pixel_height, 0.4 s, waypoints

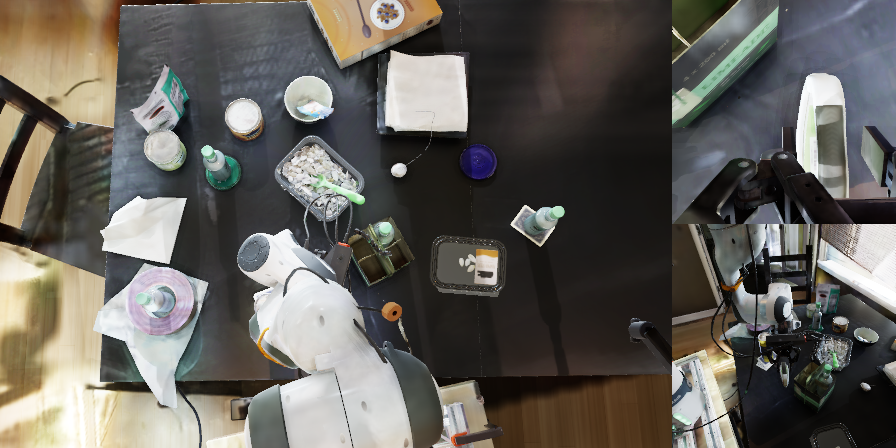R -19 1290 94, 36 92 -11, -26 -2 -97, 48. Camera 1352, 0 98 18, 100 0 0

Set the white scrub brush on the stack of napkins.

R327289058502502501501
